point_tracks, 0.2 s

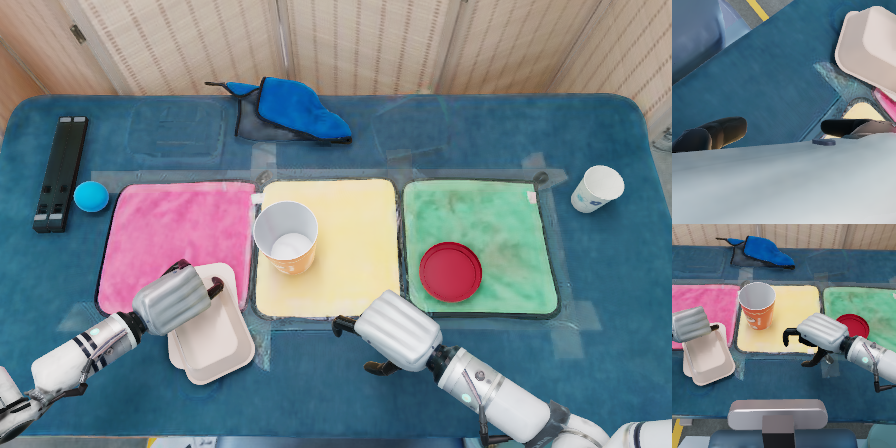R 29 189 698, -54 51 67, -68 -74 2, 56, tips -5 92 131, -15 139 146, -20 83 87, -35 85 76, -54 85 73. L -265 122 819, -12 12 98, 87 -46 16, 88, tips 5 76 142, 16 154 148, 23 82 86, 33 89 71, 50 88 64. Camera 850, -2 -41 -91
0: (406.3, 318.9, 0.618)
1: (372.4, 367.3, 0.698)
2: (338.3, 329.9, 0.699)
3: (-0.005, 0.092, 0.131)
4: (-0.015, 0.139, 0.146)
5: (-0.020, 0.083, 0.087)
6: (-0.035, 0.085, 0.076)
7: (-0.054, 0.085, 0.073)
10: (171.5, 294.1, 0.701)
11: (214.9, 277.9, 0.828)
12: (158.7, 307.3, 0.810)
13: (0.005, 0.076, 0.142)
14: (0.016, 0.154, 0.148)
15: (0.023, 0.082, 0.086)
16: (0.033, 0.089, 0.071)
17: (0.050, 0.088, 0.064)

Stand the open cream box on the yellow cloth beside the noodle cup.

0: (406.2, 318.8, 0.618)
1: (371.9, 366.8, 0.697)
2: (338.7, 330.2, 0.699)
3: (-0.005, 0.091, 0.131)
10: (172.7, 294.3, 0.702)
11: (204.5, 284.9, 0.826)
12: (171.1, 302.3, 0.815)
14: (0.016, 0.153, 0.148)
